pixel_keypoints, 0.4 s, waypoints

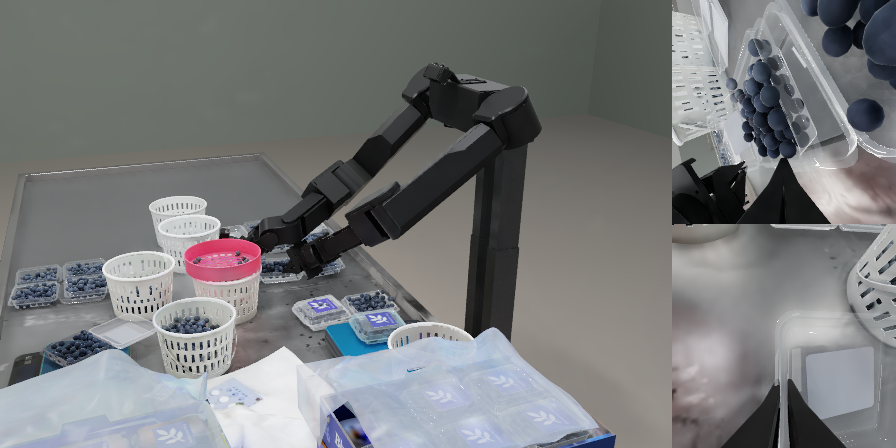R -290 133 2015, -67 66 35, -11 -55 83, 5. L -138 129 2035, -70 40 59, 49 87 0, 0. Camera 858, 0 -94 -34

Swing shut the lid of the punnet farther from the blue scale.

R426526498398570499399565496 L483551501457583501452570501
